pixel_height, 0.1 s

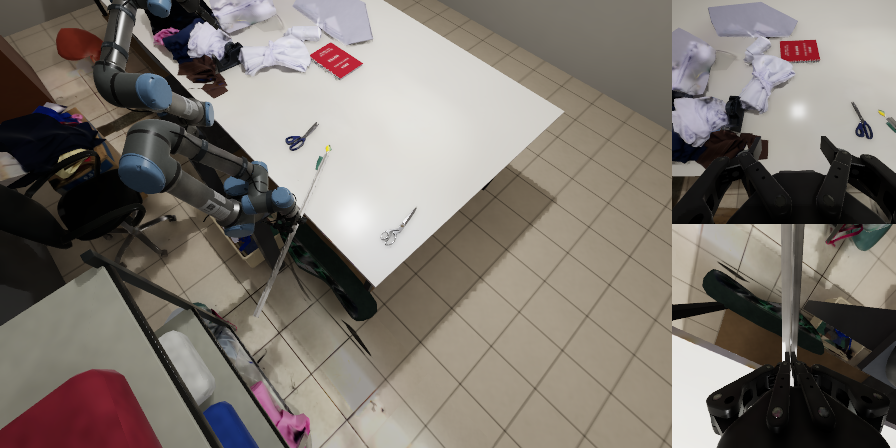R -164 1271 641, 5 99 15, -95 0 31, 3. L -554 864 1459, 36 88 32, 67 0 -74, 88. Camera 1300, 2 89 45, 100 -2 0

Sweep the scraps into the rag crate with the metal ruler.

R294226029499494501497
